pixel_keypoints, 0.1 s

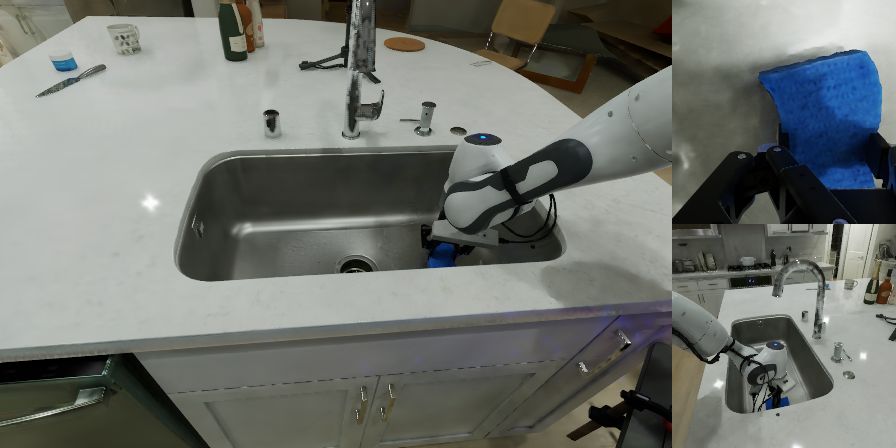R 275 88 894, -3 74 67, -98 -16 14, 54. Camera 464, 3 -72 -69

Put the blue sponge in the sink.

R612507518608557521594553515
